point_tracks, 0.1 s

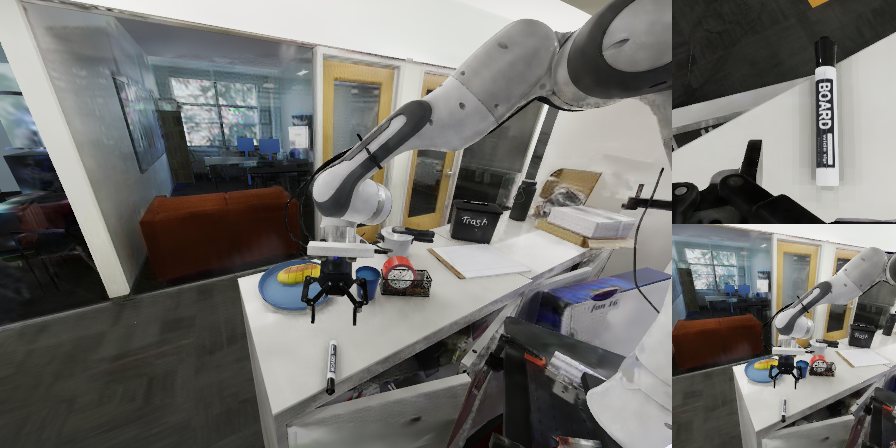R -5 226 542, -5 98 -21, -100 -4 3, 84. Camera 500, 3 -92 -39
0: (336.3, 270.3, 0.567)
1: (357.1, 326.0, 0.541)
2: (310.8, 323.6, 0.543)

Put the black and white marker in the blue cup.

0: (335.9, 287.1, 0.579)
1: (352.0, 342.1, 0.553)
2: (314.8, 339.9, 0.556)
